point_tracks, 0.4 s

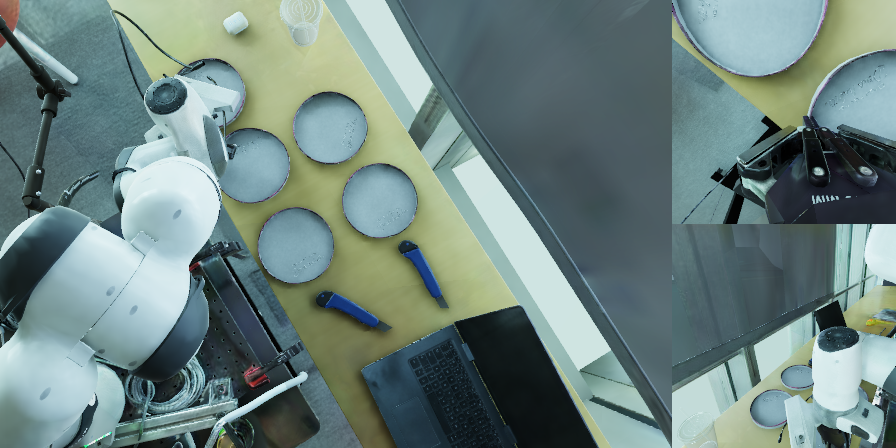R -273 -155 1174, -1 14 99, 96 26 -3, 3. Camera 1185, 0 -14 -99
0: (201.0, 138.5, 1.055)
1: (209.4, 153.3, 1.174)
2: (219.3, 156.0, 1.173)

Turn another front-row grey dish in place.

0: (206.0, 128.1, 1.058)
1: (215.2, 142.7, 1.177)
2: (222.7, 147.2, 1.176)
